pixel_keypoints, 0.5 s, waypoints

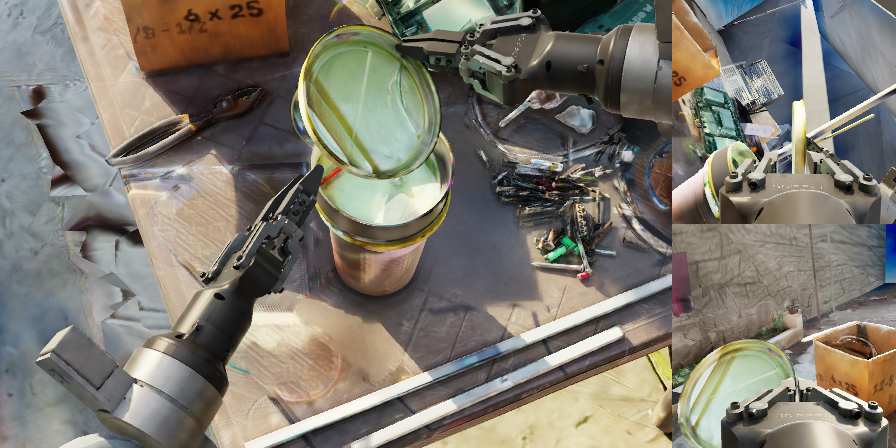R 62 -154 866, -90 -17 39, 38 -72 57, 4. L -25 -34 810, 47 -77 44, 47 -21 -86, 32. Camera 966, 0 -48 -88

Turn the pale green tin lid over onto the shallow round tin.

R695252503557242505564221502 L401608502487419502463440498
